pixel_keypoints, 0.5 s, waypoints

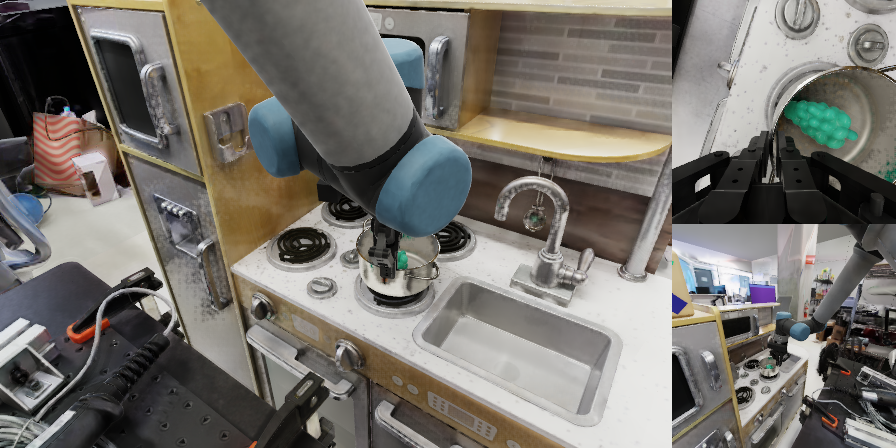R 76 57 639, 8 79 61, 30 -60 74, 7. Camera 507, -5 -83 -55

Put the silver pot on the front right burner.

R552471514549587502555556522
